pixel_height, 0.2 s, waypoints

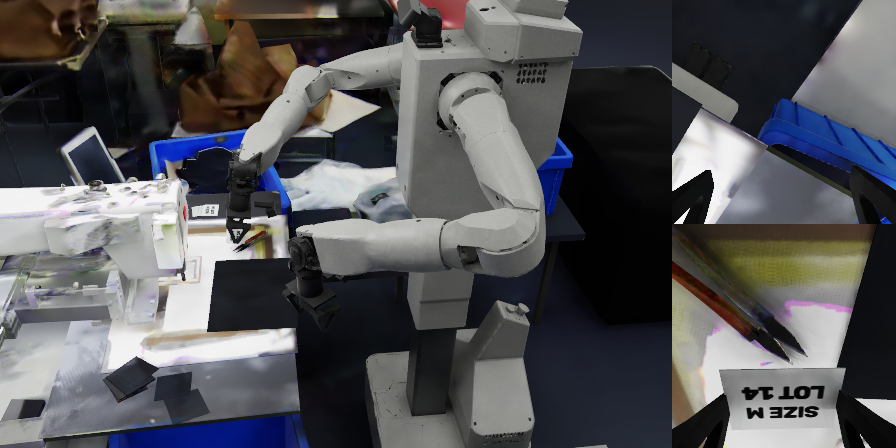R -283 1104 1567, -17 99 -2, 12 0 -99, 66. L -54 1067 1172, 4 100 3, 65 0 -76, 84. Base. Head -8 55. Camera 1540, 0 56 83, 100 0 0

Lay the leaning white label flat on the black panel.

R239238437499499498494 L313319473500500500501 B500500500
